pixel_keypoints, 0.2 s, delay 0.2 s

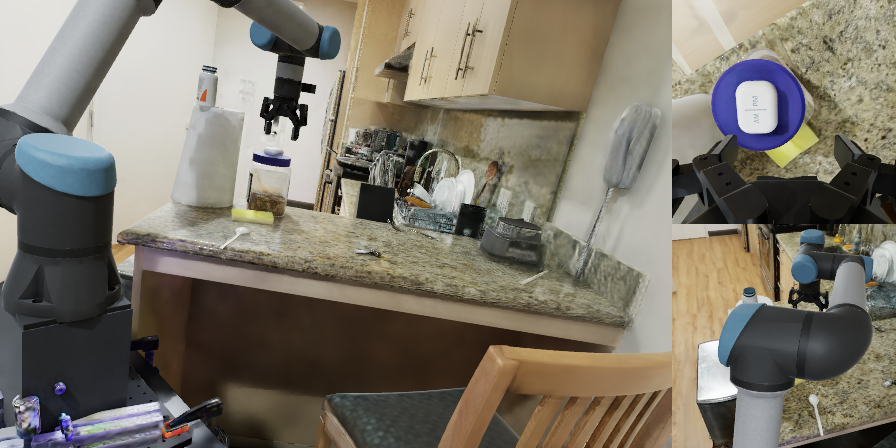R -159 -255 1264, -18 95 25, 87 27 -41, 85. Camera 342, 18 -95 -25

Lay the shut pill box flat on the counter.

R450306508430365507460375509
